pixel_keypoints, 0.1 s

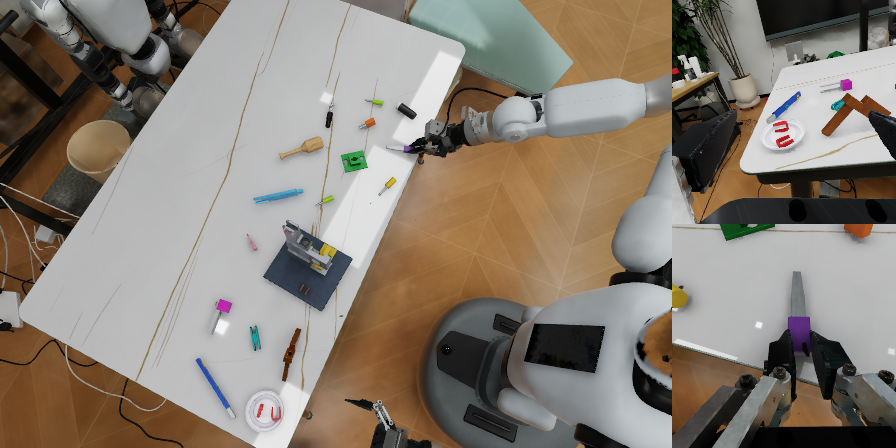R 216 -215 1214, -67 10 73, 16 -95 28, 18. L 2 414 876, -94 -31 14, 33 -79 51, 102. Camera 1100, 0 -31 -95

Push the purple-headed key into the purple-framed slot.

R612371494575392496575383492
